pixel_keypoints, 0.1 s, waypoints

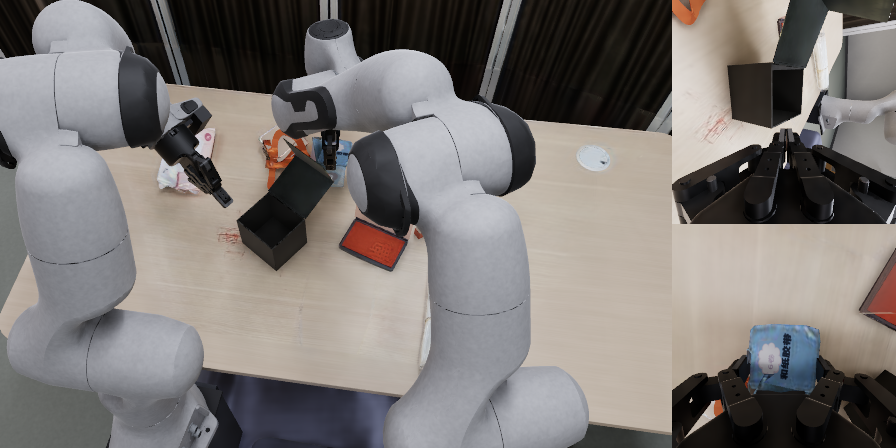R -9 -156 1307, 1 53 84, -4 84 -53, 69. L -220 -51 1185, 64 76 14, 39 -16 -91, 2. Camera 1106, -1 -53 -85

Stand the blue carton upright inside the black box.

R495314471497352472495396476 L346390501389460503387462499
